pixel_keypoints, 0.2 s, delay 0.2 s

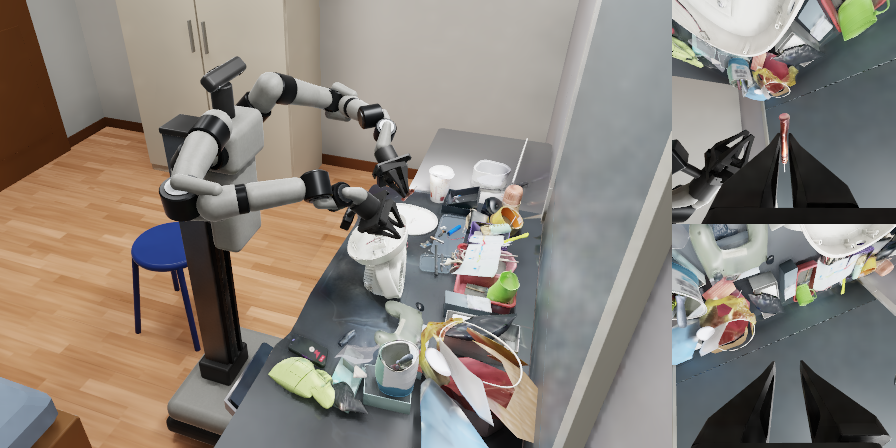R 148 15 1312, 73 53 43, 30 -81 50, 30. L 183 -83 1449, 40 87 -29, 91 -34 23, 10. Camera 1123, 0 -83 -56

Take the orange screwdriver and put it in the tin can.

R532432501562471531561439525 L549397500572452499564455501
